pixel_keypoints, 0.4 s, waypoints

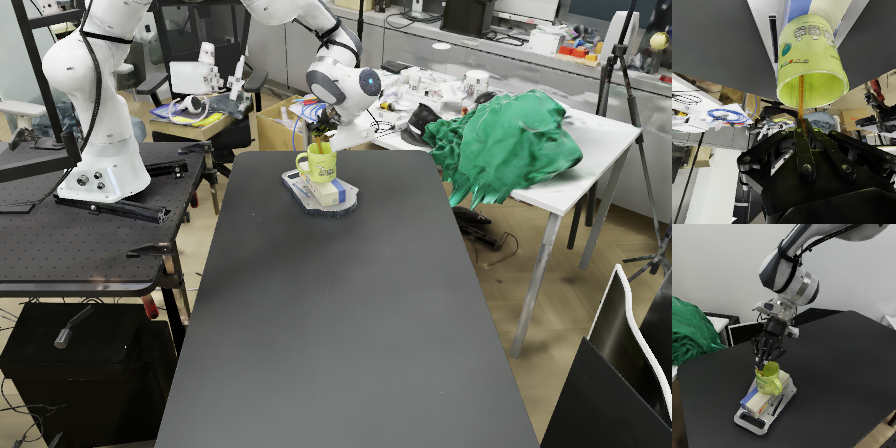R -54 -270 1562, -40 20 90, -84 31 -44, 7. Camera 876, 0 -82 -58

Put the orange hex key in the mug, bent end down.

R498341501489362504475367498
